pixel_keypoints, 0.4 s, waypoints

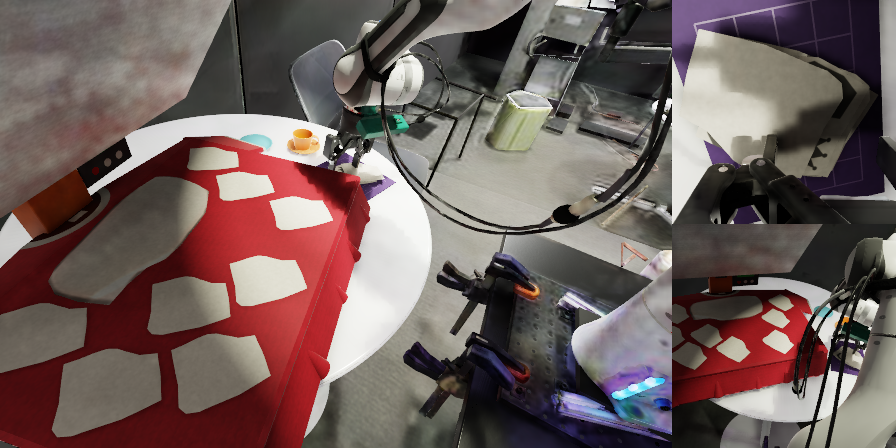R 20 -151 893, -22 73 65, -80 25 -54, 71. Camera 526, 10 -72 -69

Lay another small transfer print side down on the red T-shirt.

R542353503535402517530429488
